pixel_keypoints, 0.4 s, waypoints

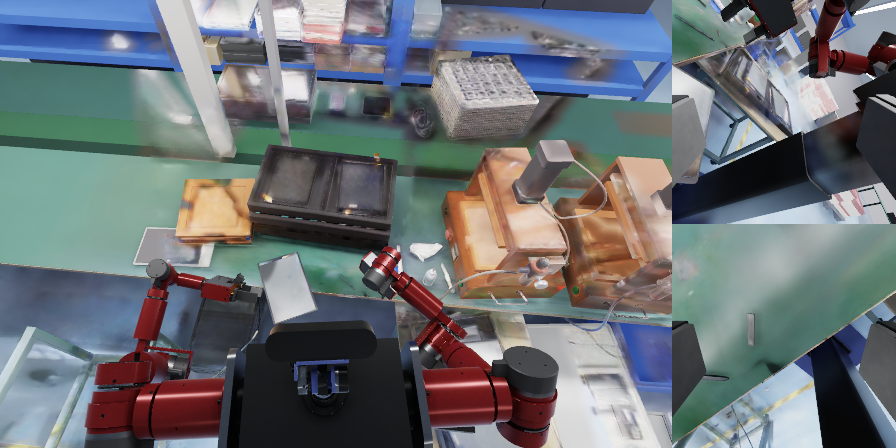R 139 215 1297, -6 46 89, 67 67 -30, 78. L -251 221 1164, 98 21 3, 3 1 -100, 78. Camera 1253, 0 -54 -84

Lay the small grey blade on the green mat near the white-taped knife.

R536568514526576511542603506 L372603519405611519412608517
